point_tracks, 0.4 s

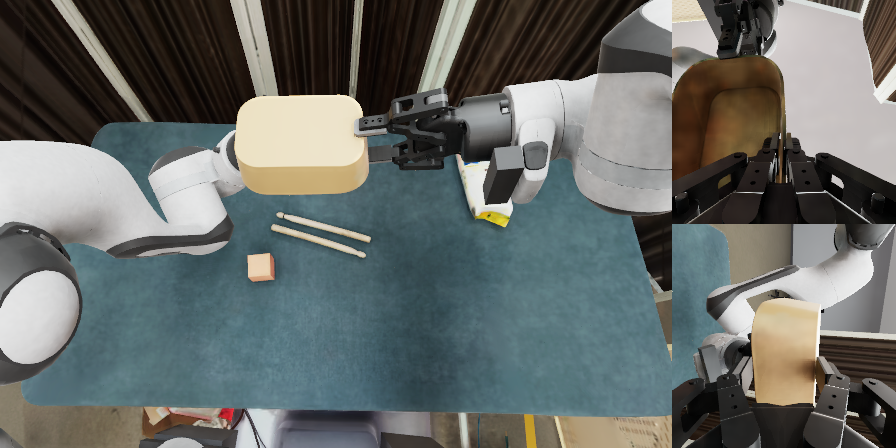R 44 -102 463, -97 7 22, -23 -34 -91, 55. L -60 -146 503, 58 -18 -80, -1 -98 20, 4. Camera 860, 0 -35 -94
0: (472.6, 130.3, 0.437)
1: (375.0, 157.0, 0.498)
2: (366.5, 124.5, 0.429)
10: (256.0, 146.4, 0.599)
11: (291.8, 107.9, 0.506)
12: (291.7, 124.2, 0.501)

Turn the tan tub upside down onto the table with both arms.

0: (472.9, 130.8, 0.440)
1: (374.1, 150.2, 0.483)
2: (370.0, 135.2, 0.451)
10: (256.5, 146.1, 0.599)
11: (292.4, 94.1, 0.510)
12: (292.2, 137.6, 0.497)
